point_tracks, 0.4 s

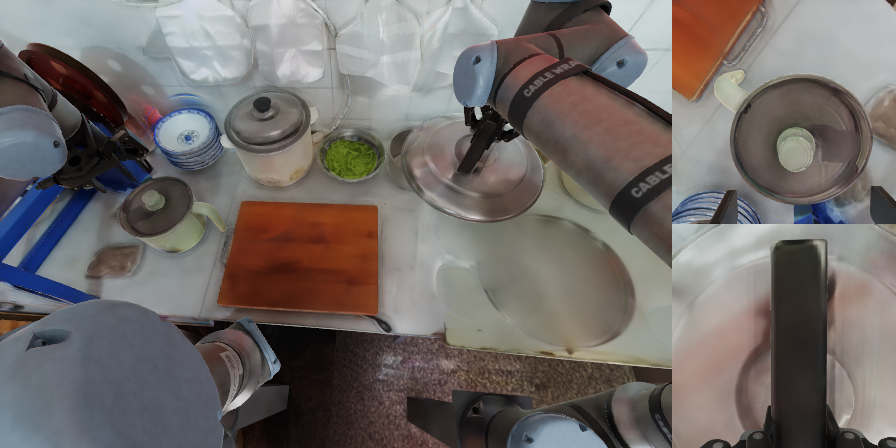R 330 -189 695, 3 46 89, 82 49 -28, 33. L -435 -94 636, -1 35 94, -81 54 -21, 88. Camera 766, -3 -46 -89
0: (506.6, 96.8, 0.589)
1: (471.0, 135.8, 0.703)
2: (493.5, 145.5, 0.688)
10: (81.3, 144.0, 0.524)
11: (100.6, 192.1, 0.625)
12: (150.3, 165.4, 0.648)

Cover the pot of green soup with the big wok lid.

0: (544.3, 95.1, 0.587)
1: (509.7, 137.5, 0.696)
2: (518.6, 141.2, 0.691)
10: (81.3, 144.1, 0.524)
11: (100.6, 192.1, 0.625)
12: (150.3, 165.5, 0.648)
